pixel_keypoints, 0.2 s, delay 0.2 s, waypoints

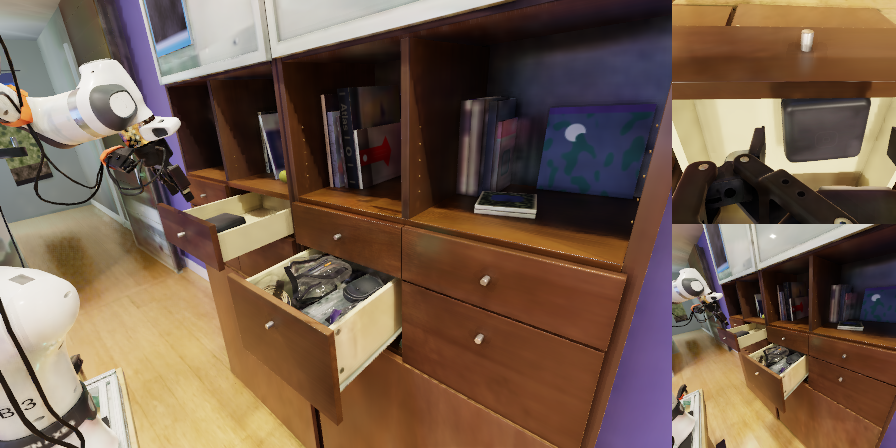R -413 -72 885, 25 77 59, -74 -24 63, 88. Camera 238, -8 -93 -35

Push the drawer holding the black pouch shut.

R298420458341480463325469469
